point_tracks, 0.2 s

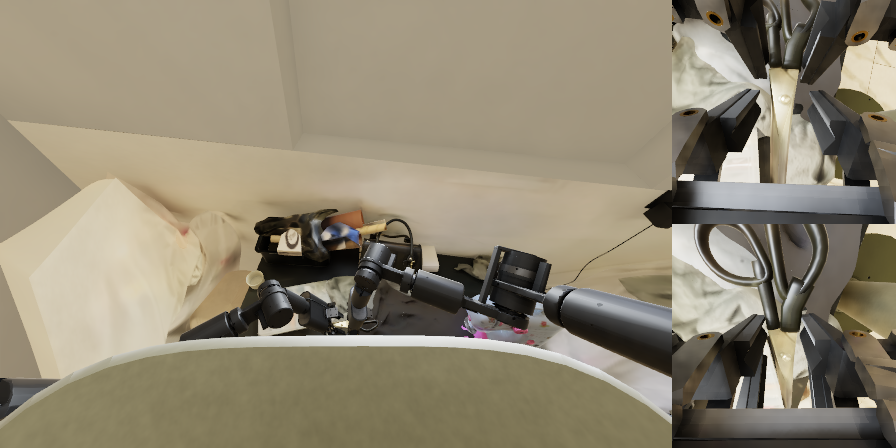R 51 342 786, -6 63 77, 2 78 -63, 31. L 15 348 788, 53 54 66, 8 74 -67, 44. Base. Camera 982, 0 -67 -75
0: (355.1, 311.9, 0.694)
1: (350.4, 315.9, 0.802)
2: (351.3, 331.4, 0.770)
10: (320.4, 315.3, 0.709)
11: (341.2, 334.7, 0.766)
12: (339.5, 315.4, 0.809)
base: (0.000, 0.000, 0.000)

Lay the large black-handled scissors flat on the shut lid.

0: (355.1, 311.9, 0.694)
1: (350.7, 320.5, 0.793)
2: (351.0, 326.6, 0.780)
10: (320.3, 315.5, 0.711)
11: (340.5, 328.0, 0.783)
12: (340.0, 322.0, 0.796)
